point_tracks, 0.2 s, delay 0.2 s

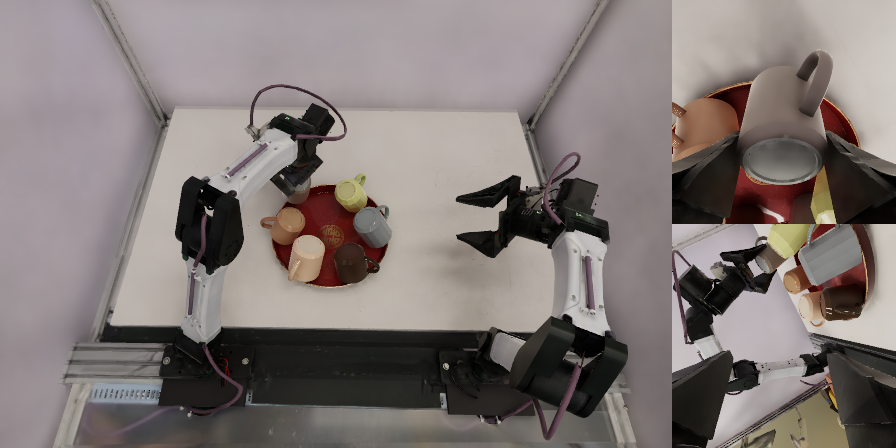R 263 -14 826, -69 -26 67, 17 84 51, 86. L -99 -106 1007, -30 12 95, 63 -72 29, 69. Camera 939, 0 -50 -86
0: (524.1, 233.5, 0.745)
1: (464.7, 194.2, 0.799)
2: (465.3, 238.6, 0.853)
10: (307.4, 169.8, 0.893)
11: (307.9, 169.5, 1.020)
12: (284.2, 194.1, 0.994)

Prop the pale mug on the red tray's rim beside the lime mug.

0: (524.2, 233.5, 0.745)
1: (464.7, 194.2, 0.798)
2: (465.3, 238.6, 0.853)
10: (321.3, 174.3, 0.893)
11: (315.2, 169.9, 1.014)
12: (298.7, 192.0, 0.998)
